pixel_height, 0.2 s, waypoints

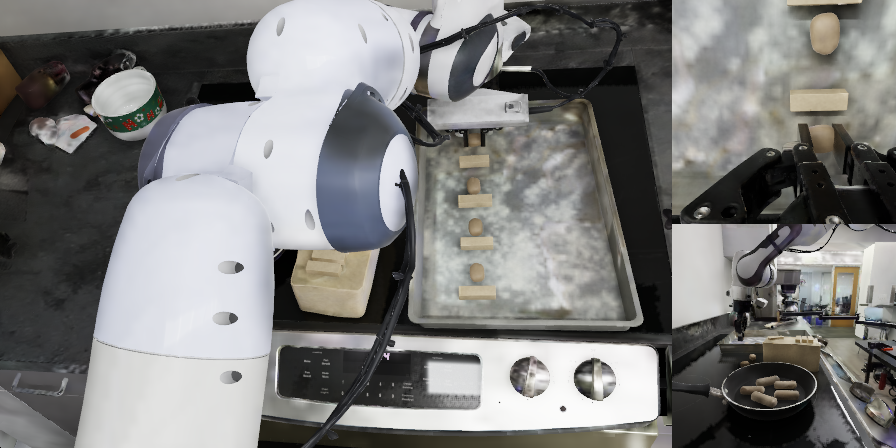R 80 828 749, 3 100 8, -99 2 12, 22. Camera 872, -14 80 59, 99 17 0

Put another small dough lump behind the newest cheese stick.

R473138030499496502478
